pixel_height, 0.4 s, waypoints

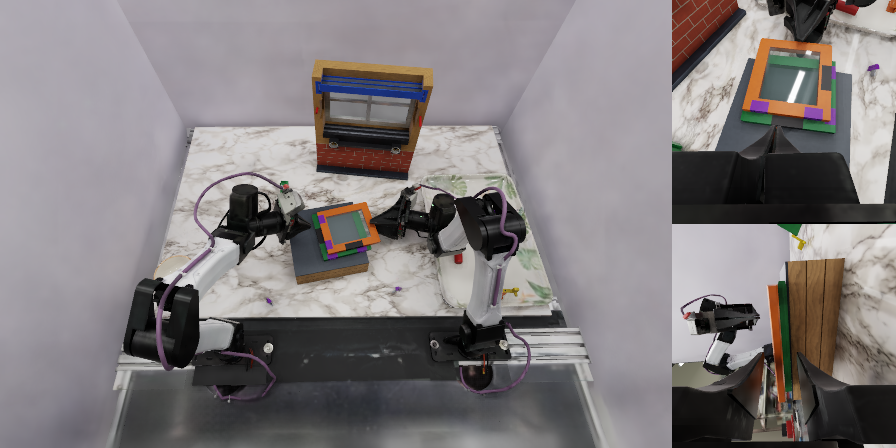R 114 870 498, -96 8 26, 7 100 -3, 36. L -75 811 460, 86 35 37, 40 0 -92, 0. Camera 949, 0 87 50, 100 0 0

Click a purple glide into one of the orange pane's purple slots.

R372222082501499500501 L303226151500502500500
